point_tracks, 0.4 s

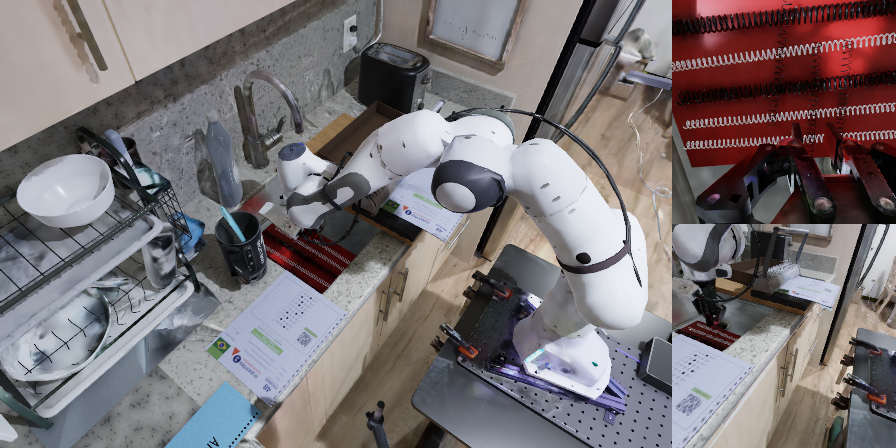R -90 37 1271, 5 62 78, -74 -50 44, 27. Camera 1074, 0 -64 -77
0: (302.1, 210.8, 1.177)
1: (312.0, 240.1, 1.260)
2: (301.1, 232.2, 1.281)

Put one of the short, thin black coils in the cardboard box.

0: (300.5, 210.5, 1.177)
1: (308.6, 240.9, 1.258)
2: (297.8, 233.1, 1.278)
